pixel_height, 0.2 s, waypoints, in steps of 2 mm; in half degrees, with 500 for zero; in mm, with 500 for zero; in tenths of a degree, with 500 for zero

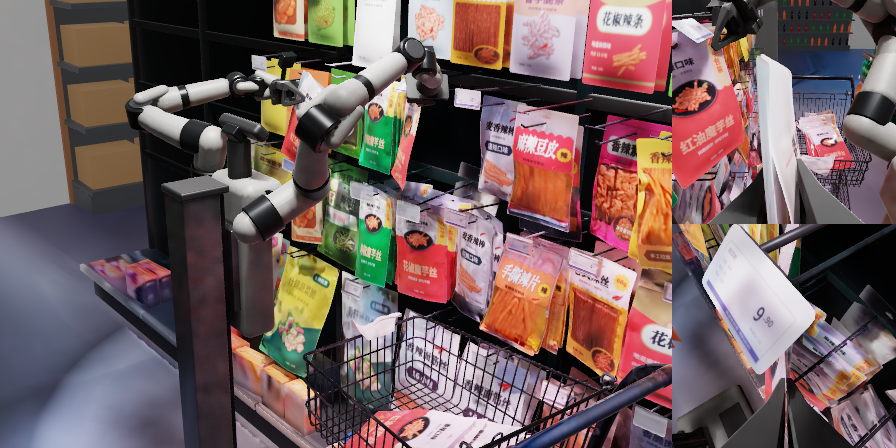R 212 375 1918, -9 61 79, 100 4 9, 1. L -83 393 2074, 62 6 -78, -78 0 -62, 14. Base. Camera 1768, 0 34 94, 100 0 0

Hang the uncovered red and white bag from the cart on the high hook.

R421104694502503496499 L306098688499500500486 B500500499
